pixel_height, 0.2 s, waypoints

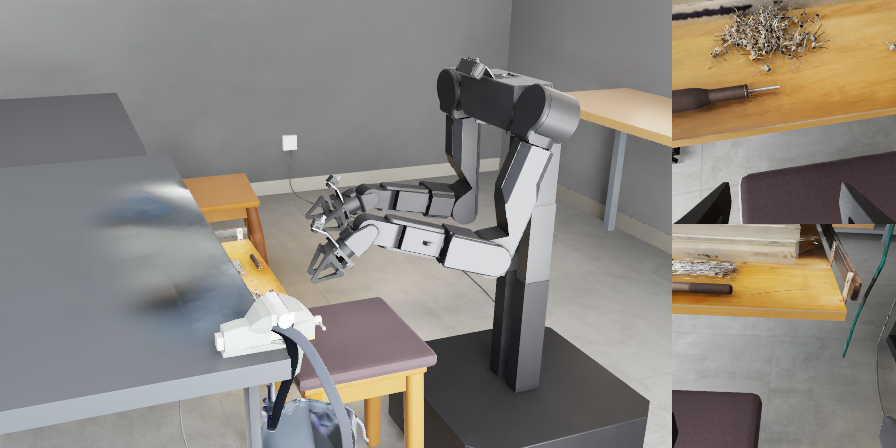R -59 729 2018, -88 35 -33, -36 -2 93, 99. L -53 736 1662, -75 64 -17, -20 3 98, 53. Camera 787, 0 34 94, 100 0 0

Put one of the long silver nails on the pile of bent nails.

L302271051500500504491
